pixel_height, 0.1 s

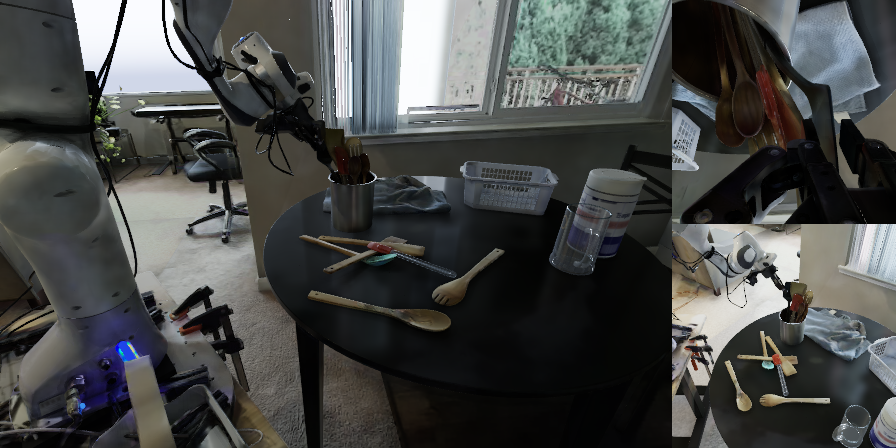R -58 250 1016, 45 81 38, -79 15 60, 23. Camera 491, -1 45 89, 100 2 0

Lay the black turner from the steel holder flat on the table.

R319147238500500500477
